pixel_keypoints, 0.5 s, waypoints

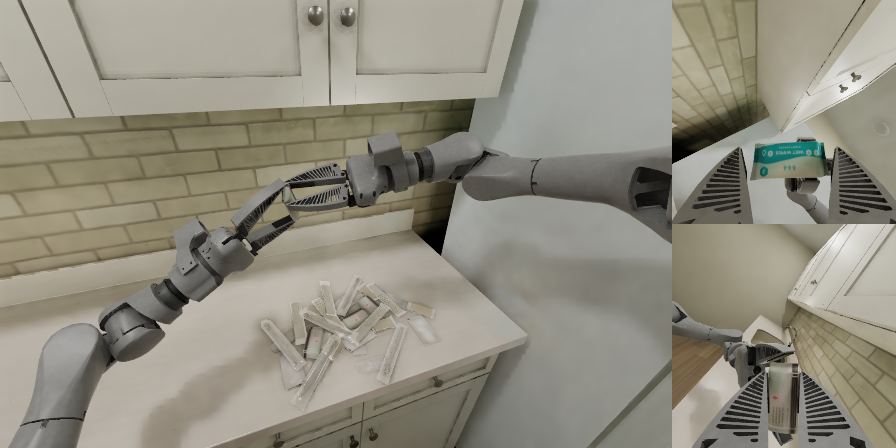R -82 -56 520, -97 23 -5, -22 -87 44, 39. L -99 -41 544, 72 -63 28, -6 -45 -89, 114. Base. Camera 651, -1 -86 -51

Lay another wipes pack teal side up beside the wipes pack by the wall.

R518436499460474502455440498 L402527499445445522456489482 B500500500
